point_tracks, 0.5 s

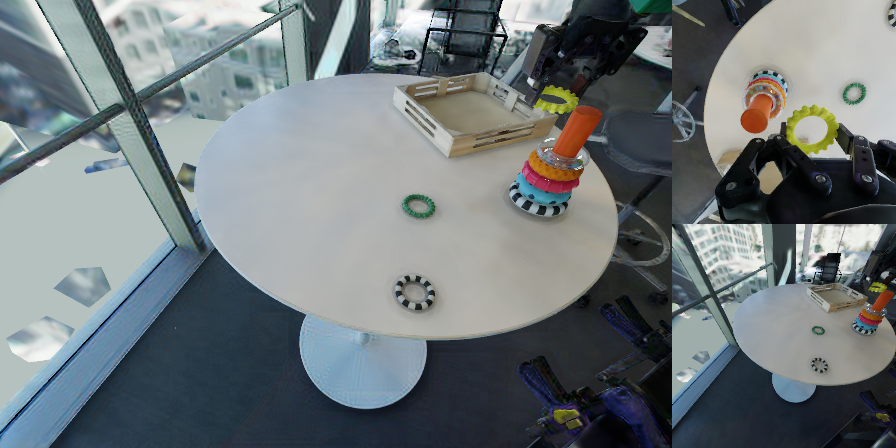R 326 -189 488, -2 63 78, -99 9 -10, 65. Camera 443, 1 -69 -73
0: (606.1, 6.4, 0.394)
1: (578.5, 96.8, 0.492)
2: (526.6, 99.6, 0.484)

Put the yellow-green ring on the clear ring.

0: (649.3, 2.0, 0.403)
1: (600.2, 94.0, 0.497)
2: (574.5, 94.6, 0.490)
